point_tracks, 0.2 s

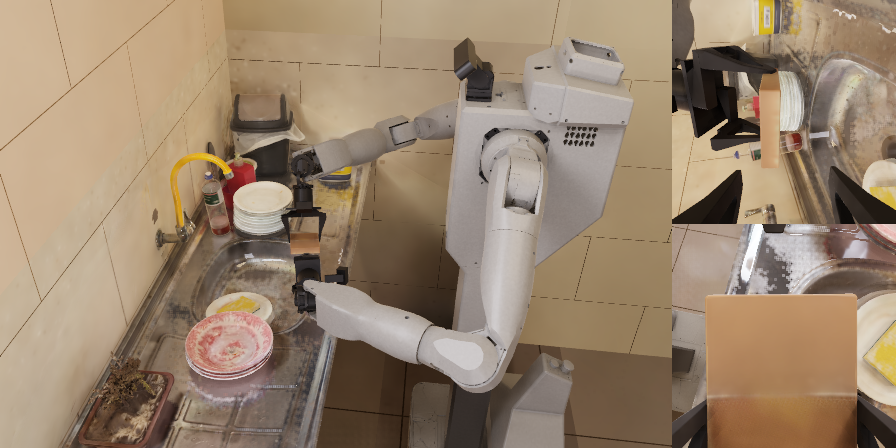R -92 42 1958, 3 100 -1, -100 3 -6, 83. L -78 111 1838, -7 -33 94, 4 94 33, 54. Base. Head 0 44. Camera 1315, 0 -83 -56
0: (303.1, 197.2, 1.959)
1: (322.2, 237.8, 1.961)
2: (286.7, 239.1, 1.955)
10: (308.7, 282.9, 1.725)
11: (308.3, 277.2, 1.851)
12: (306.7, 252.1, 1.826)
base: (0.000, 0.000, 0.000)
head: (0.000, 0.772)

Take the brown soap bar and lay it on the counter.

0: (301.8, 199.6, 1.950)
1: (314.1, 240.6, 1.949)
2: (292.4, 241.4, 1.945)
10: (304.1, 280.0, 1.707)
11: (302.3, 275.1, 1.832)
12: (301.6, 249.2, 1.808)
